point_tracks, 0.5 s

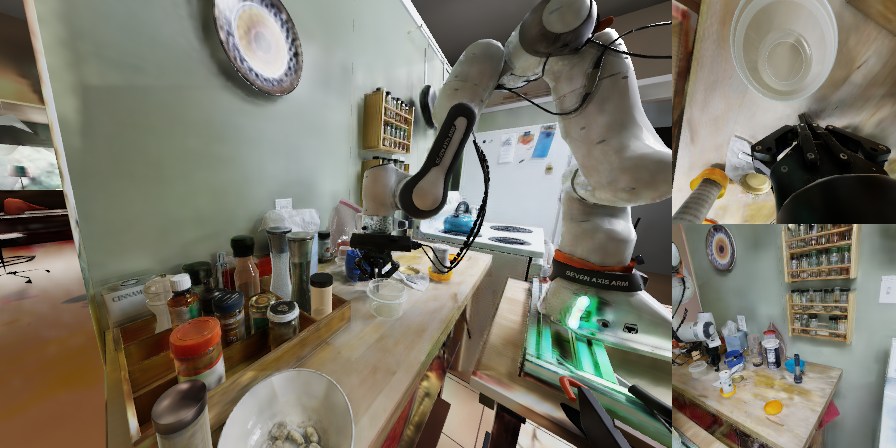R 118 186 624, 1 98 18, -96 -4 28, 5. Camera 316, 1 -98 -19
0: (377.3, 247.9, 0.603)
1: (380.6, 287.9, 0.621)
2: (372.1, 286.8, 0.628)

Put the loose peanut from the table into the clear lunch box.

0: (382.7, 223.3, 0.548)
1: (384.7, 267.7, 0.568)
2: (377.1, 266.9, 0.573)
